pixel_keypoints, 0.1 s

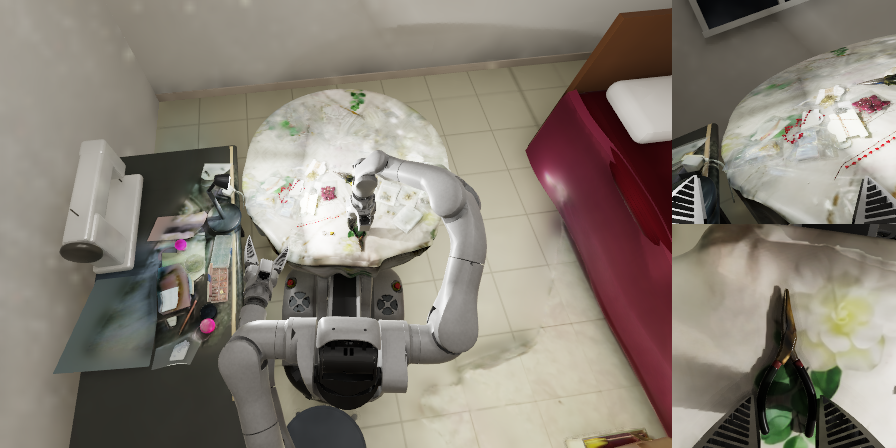R 86 11 1439, 0 46 89, -100 7 -4, 46. L -227 69 1292, 2 -67 74, 94 26 21, 119. Camera 1300, 0 -46 -89

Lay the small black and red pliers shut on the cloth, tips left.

R525481500531504500516505500
